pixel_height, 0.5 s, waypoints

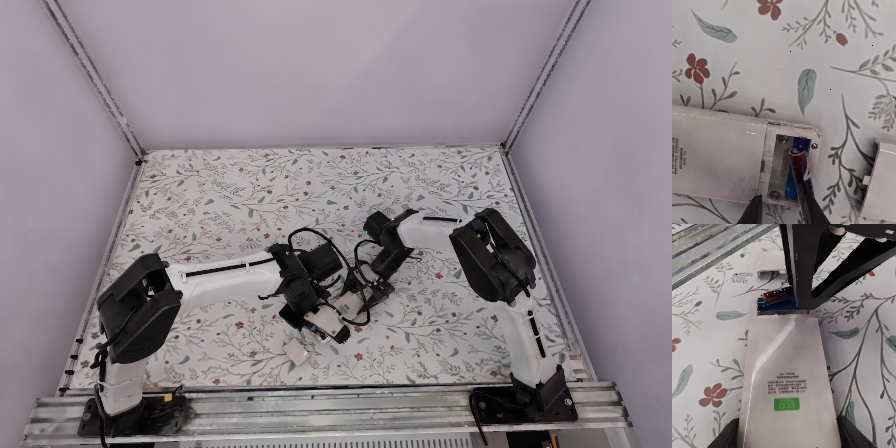R 47 869 352, -62 56 -55, -66 -1 75, 54. L -42 850 297, 21 97 -12, -63 5 -78, 23. Camera 889, 1 83 55, 100 -1 0

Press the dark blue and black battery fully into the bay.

R353302020500500500459 L310325033492480487501
